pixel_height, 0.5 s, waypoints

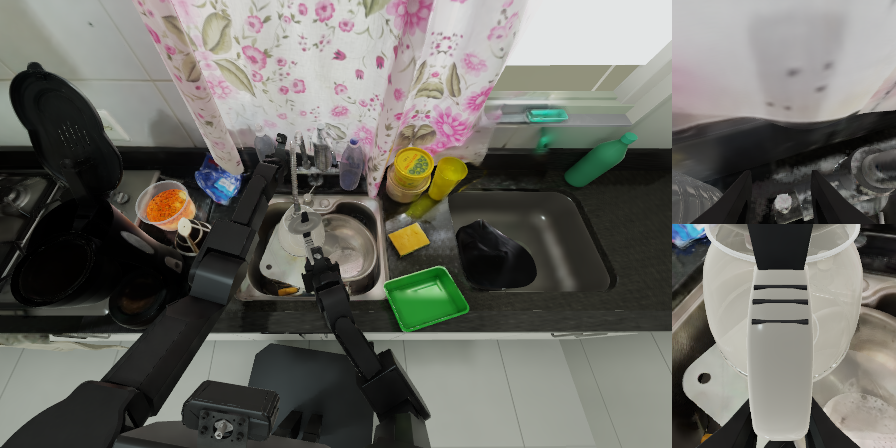R -68 743 263, -35 51 79, 93 8 37, 26. L -162 732 619, 22 59 78, 96 1 -27, 34. Base. Camera 832, 0 89 45, 100 0 0

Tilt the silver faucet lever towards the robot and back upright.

R311259092496498510474 L285165130498500500501 B500500500
